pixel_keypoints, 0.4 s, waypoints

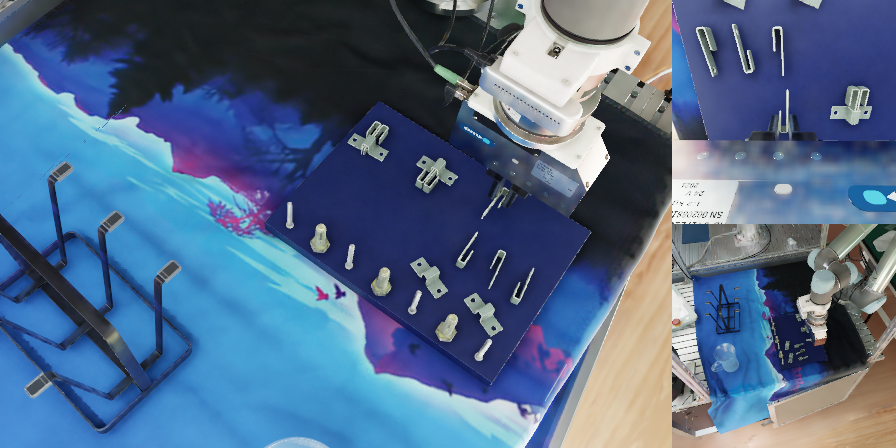R 189 -34 806, -6 49 87, -80 -55 26, 9. Camera 725, 5 -49 -87

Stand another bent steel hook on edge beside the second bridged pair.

R692374522671474521653457519
